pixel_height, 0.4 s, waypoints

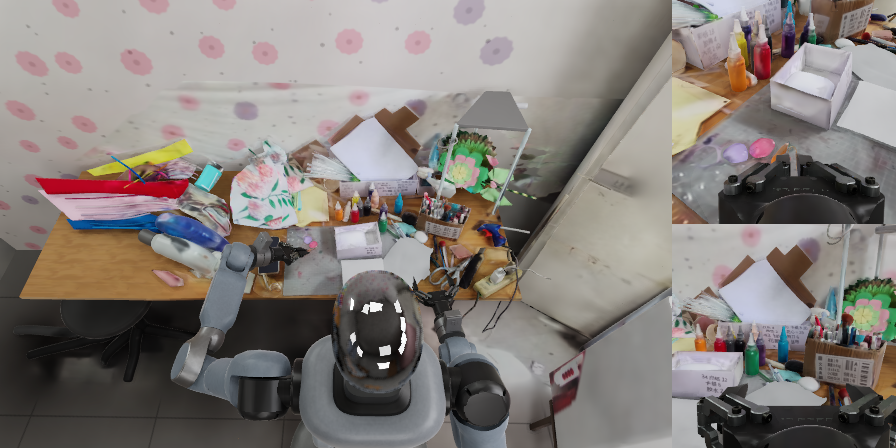R 275 1192 611, -10 25 96, 99 -4 11, 103. L -140 1288 759, 68 61 41, 53 -3 -85, 9. Camera 1341, -2 82 57, 100 3 0

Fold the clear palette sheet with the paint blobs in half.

L302243088485490484491
